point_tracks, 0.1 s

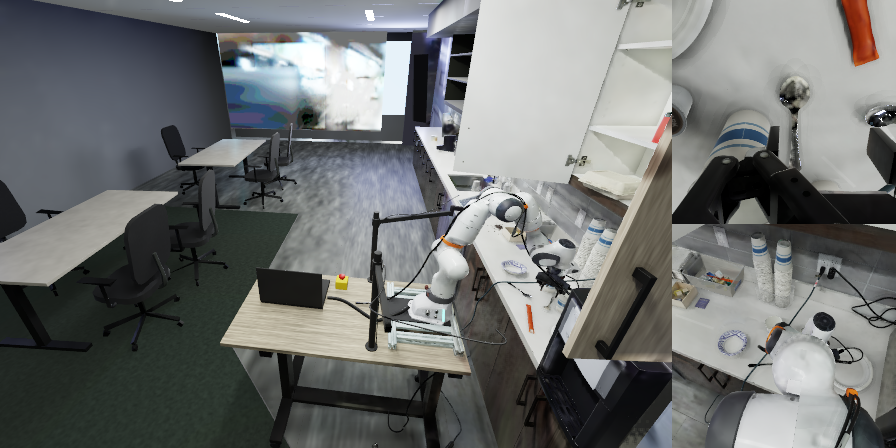R 1116 358 1643, 17 79 59, -66 -36 66, 66. Camera 1191, 0 -89 -46
0: (554.8, 276.7, 1.572)
1: (558.5, 296.7, 1.614)
2: (540.2, 288.4, 1.671)

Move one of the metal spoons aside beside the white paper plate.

0: (556.7, 278.7, 1.570)
1: (560.7, 298.5, 1.613)
2: (542.0, 290.5, 1.669)
